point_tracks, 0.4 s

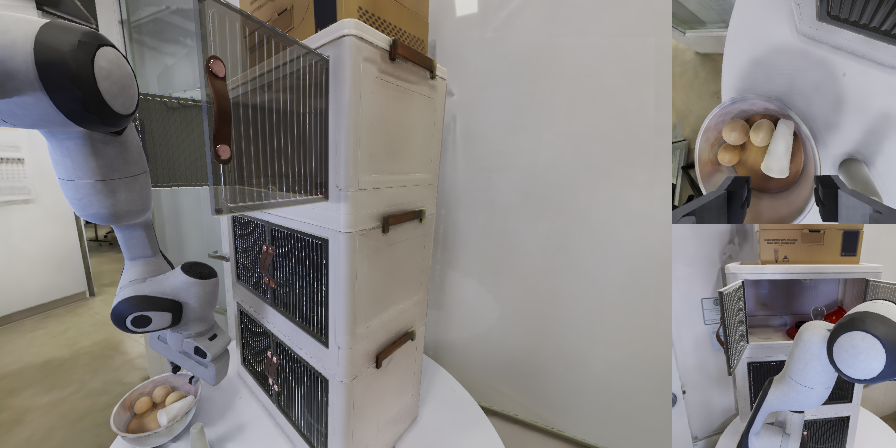R -356 352 629, -27 92 30, 91 35 -23, 41. Camera 629, 1 -98 -20
0: (190.7, 333.1, 0.593)
1: (174.9, 367.5, 0.636)
2: (195.1, 380.0, 0.621)

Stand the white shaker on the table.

0: (174.1, 325.5, 0.631)
1: (164.0, 371.8, 0.647)
2: (180.9, 379.9, 0.619)
